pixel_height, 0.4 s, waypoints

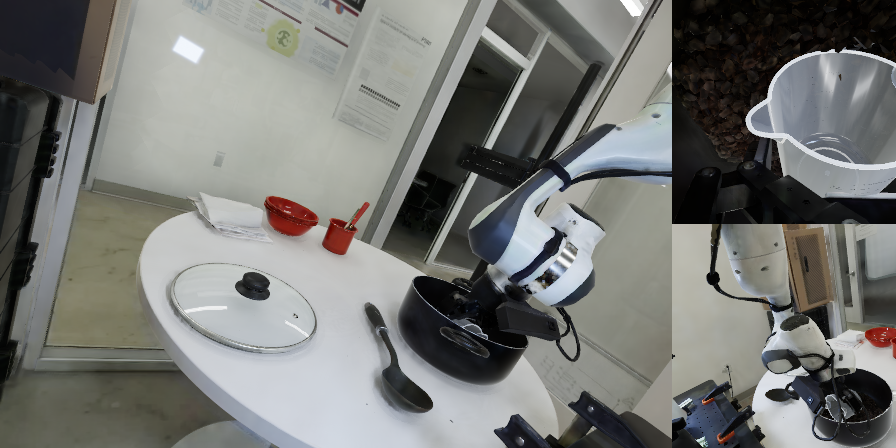R 376 297 686, -12 94 33, -94 -1 -33, 84. Camera 338, 10 24 96, 92 -38 0

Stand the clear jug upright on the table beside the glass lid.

R448332039499500499460
